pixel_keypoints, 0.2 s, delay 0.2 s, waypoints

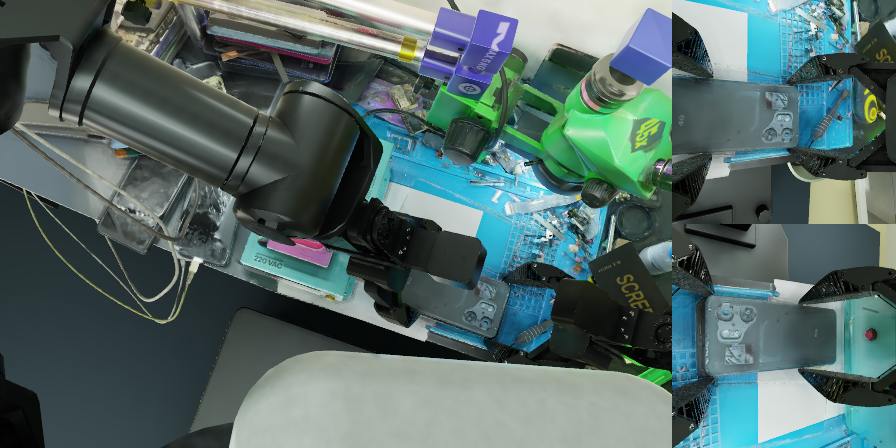R 211 115 828, -56 -4 83, 34 -92 19, 80. L 120 79 815, 47 35 81, -35 92 -19, 75. Camera 838, 0 -20 -98

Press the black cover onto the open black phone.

R735653500647673501666584498 L556551509582634509601549505
